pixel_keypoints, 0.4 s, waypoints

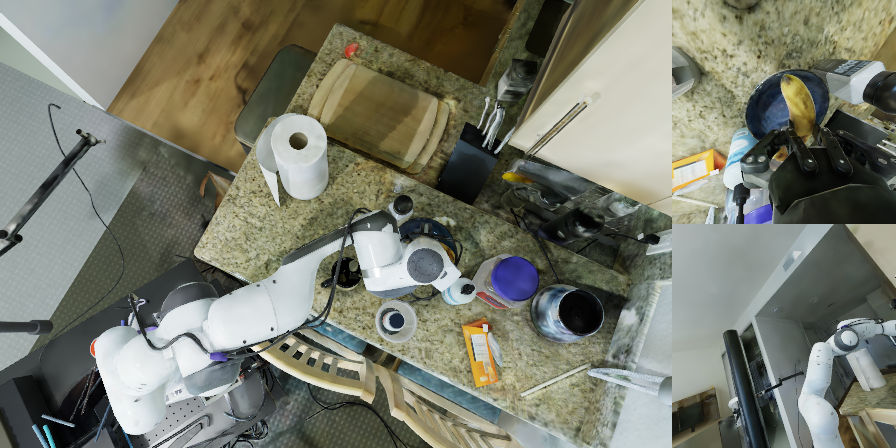R 239 60 1176, 19 -6 98, 3 -100 -6, 34. Camera 1274, 1 -22 -98

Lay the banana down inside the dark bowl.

R594533504592539504594511503
